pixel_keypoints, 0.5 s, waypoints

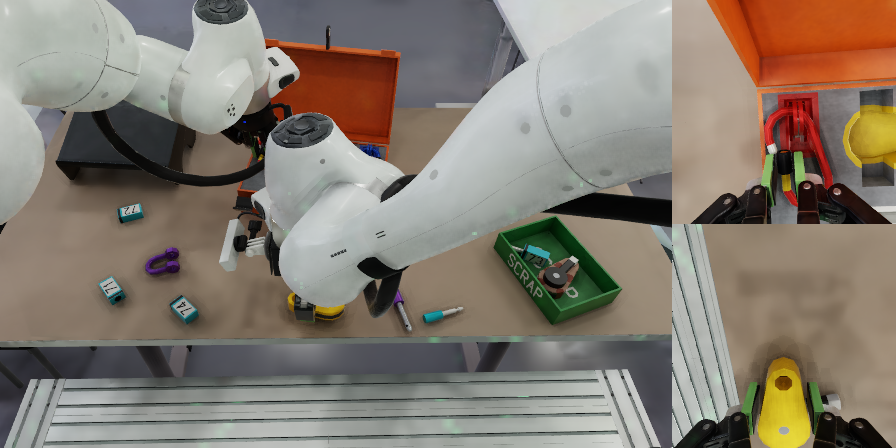R -42 122 808, -2 66 75, 5 -75 66, 42. L -140 -140 969, 2 40 91, 99 9 -6, 14. Camera 713, 2 -66 -75

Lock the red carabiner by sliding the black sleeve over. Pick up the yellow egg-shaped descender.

R471546499473624516474606483 L416332504438390503415387504
